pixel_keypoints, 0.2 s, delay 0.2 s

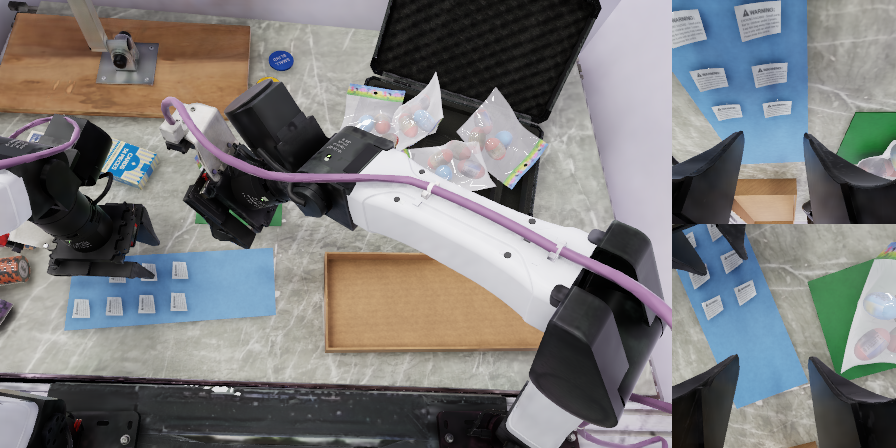R -146 -13 613, -76 14 63, 28 -81 52, 53. L -273 48 656, -2 40 91, 3 -91 40, 47. Camera 707, 9 -40 -91

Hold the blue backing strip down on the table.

R447512532372550526394486516 L287499531324519525316582525
